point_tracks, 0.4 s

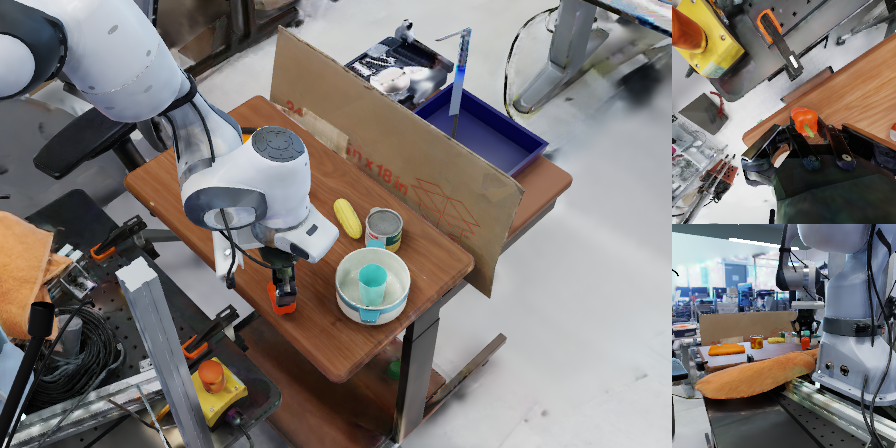R -89 108 1342, -4 63 78, -18 -77 61, 40. Camera 1175, 0 -62 -78
0: (280.9, 245.7, 1.249)
1: (284.6, 305.1, 1.324)
2: (279.4, 275.1, 1.360)

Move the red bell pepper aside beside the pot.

0: (284.2, 247.2, 1.254)
1: (288.3, 295.8, 1.341)
2: (286.6, 285.6, 1.354)
